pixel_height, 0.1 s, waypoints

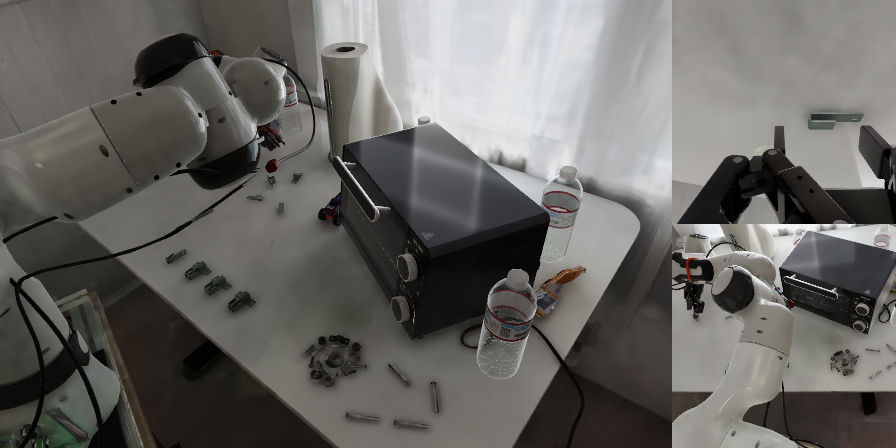R -372 619 1063, -58 82 0, 1 1 -100, 60. Camera 647, -5 62 78, 100 9 0

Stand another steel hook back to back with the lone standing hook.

R220169018499500499499
